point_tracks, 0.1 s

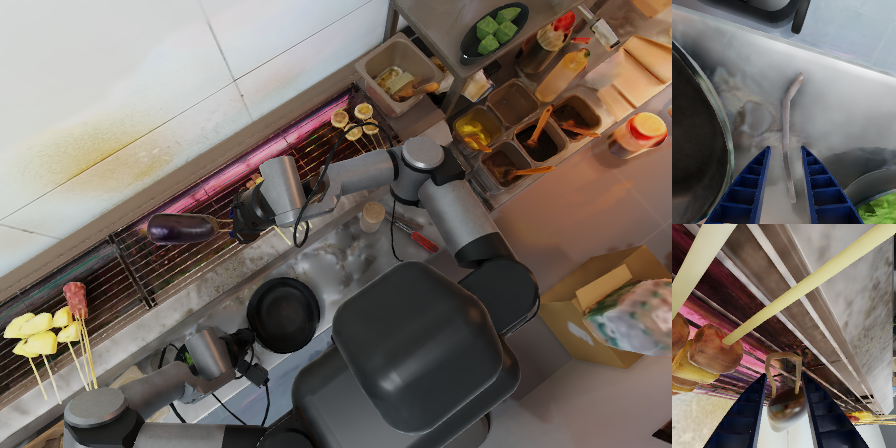R -257 1 904, -55 20 81, 3 97 -22, 35. L -265 350 1057, 0 22 97, -61 77 -18, 30. Camera 1123, 0 -22 -98
0: (248.8, 213.4, 0.807)
1: (231.4, 213.5, 0.910)
2: (230.7, 235.4, 0.898)
10: (231.7, 351.0, 0.940)
11: (237.6, 353.6, 1.053)
12: (249.1, 339.1, 1.062)

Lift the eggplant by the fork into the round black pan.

0: (249.0, 213.7, 0.808)
1: (231.6, 213.7, 0.911)
2: (230.8, 235.4, 0.899)
10: (231.9, 350.9, 0.942)
11: (237.8, 353.5, 1.055)
12: (249.2, 339.1, 1.063)
